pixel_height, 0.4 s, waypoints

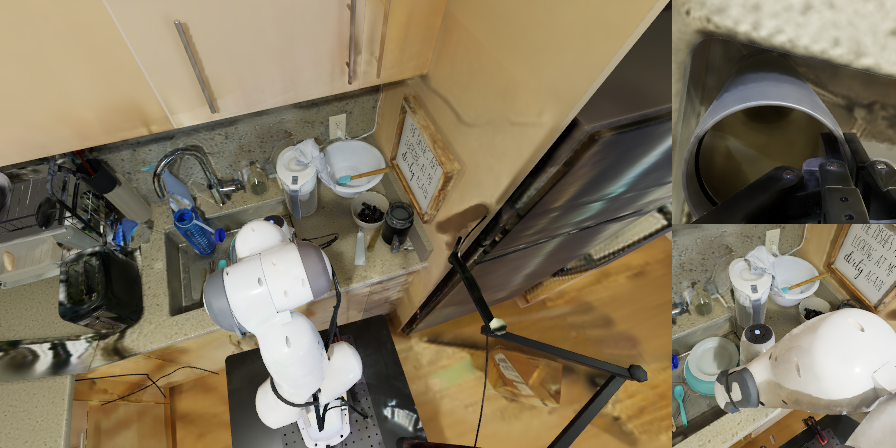R -200 1137 463, -4 100 -3, -85 -5 -52, 8. Camera 1309, 0 86 51, 100 0 0

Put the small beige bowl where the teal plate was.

R283271173499500500524
